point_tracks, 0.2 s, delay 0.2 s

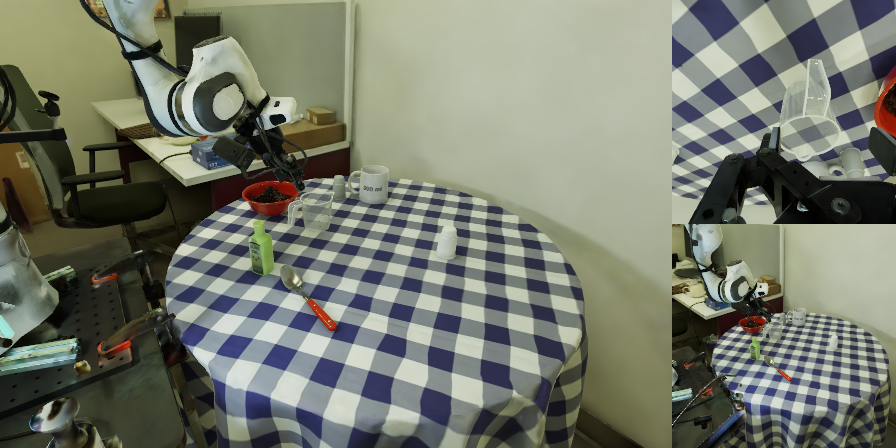R -104 -94 875, 33 67 66, -62 -37 69, 78. Camera 468, 0 -88 -47
0: (269.5, 143.4, 0.796)
1: (303.8, 190.9, 0.842)
2: (281.5, 178.7, 0.909)

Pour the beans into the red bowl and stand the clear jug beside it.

0: (261.4, 124.2, 0.765)
1: (298.7, 175.2, 0.808)
2: (273.5, 162.7, 0.882)
